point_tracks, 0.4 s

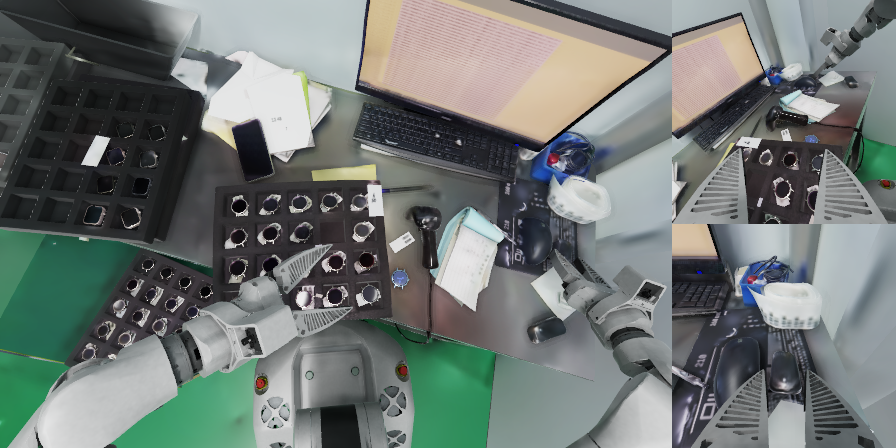R 562 86 709, 22 -47 85, 94 34 -6, 49. L -3 95 508, 71 -24 67, 30 95 2, 102. Base. Head -16 52. Camera 705, 5 -30 -95
0: (593.3, 292.2, 0.606)
1: (553.1, 254.3, 0.711)
2: (581.2, 264.3, 0.707)
10: (276.3, 308.3, 0.428)
11: (344.9, 311.8, 0.509)
12: (323.6, 245.5, 0.507)
base: (0.000, 0.000, 0.000)
head: (-0.287, 0.910)

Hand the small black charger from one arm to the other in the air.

0: (590.5, 292.4, 0.612)
1: (550.9, 254.7, 0.717)
2: (579.0, 264.7, 0.713)
10: (276.2, 308.4, 0.428)
11: (343.2, 306.5, 0.509)
12: (325.2, 250.8, 0.507)
